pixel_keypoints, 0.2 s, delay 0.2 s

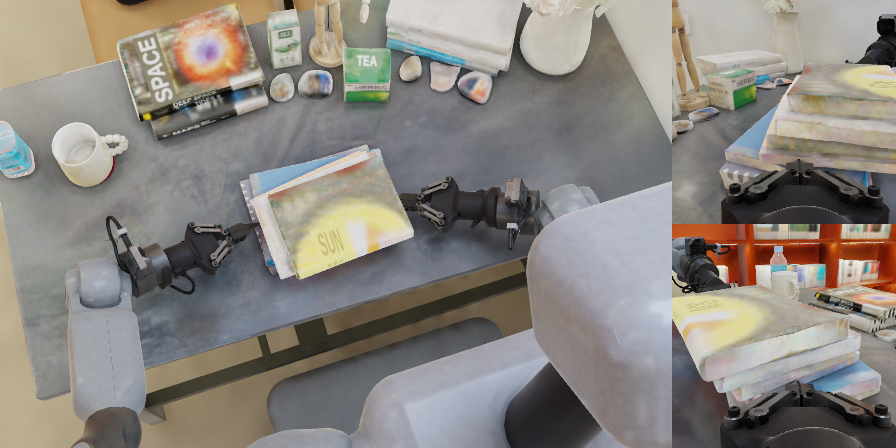R 90 -40 1437, -93 -7 35, 19 -93 31, 0. L -136 2 1420, 81 -37 45, 52 81 -27, 0. Camera 1397, 0 -32 -95

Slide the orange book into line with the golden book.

R627495494558497493560481494 L370534503435501502429487502
